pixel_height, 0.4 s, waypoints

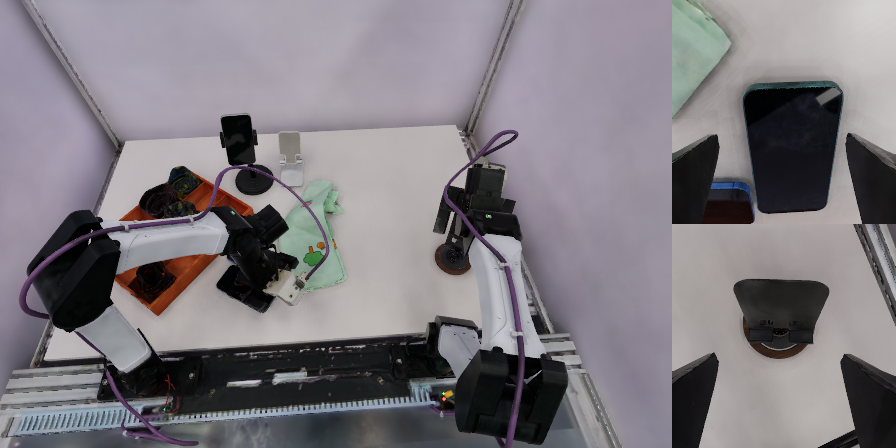R 286 673 458, 30 71 64, 93 -6 -36, 86. L -173 794 375, 23 97 -12, -49 1 -87, 86. Camera 835, 0 82 58, 100 0 0

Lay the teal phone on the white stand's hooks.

R467229163500500500499 L264296017498499502501
